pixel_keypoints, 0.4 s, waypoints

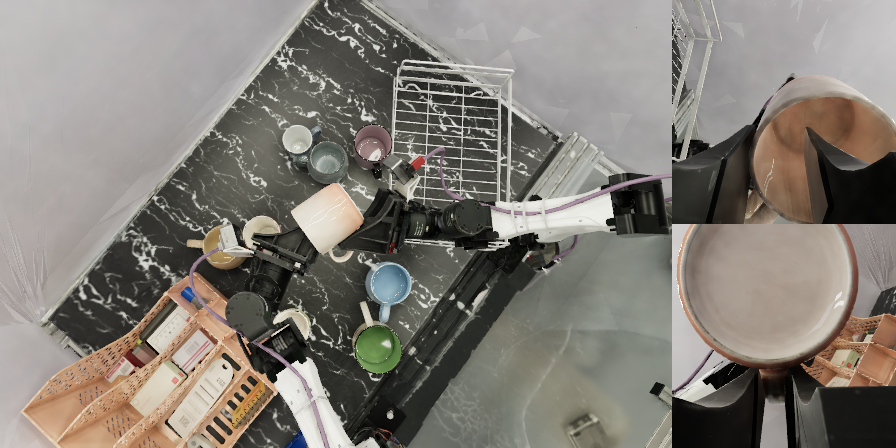R 16 24 736, -96 -6 -28, -24 -36 90, 13. L -32 1 740, 37 -92 16, -9 -21 -97, 32. Camera 1057, 0 -13 -99

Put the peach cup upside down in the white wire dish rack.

R598490506534507541531497522 L435627504455521536457535531
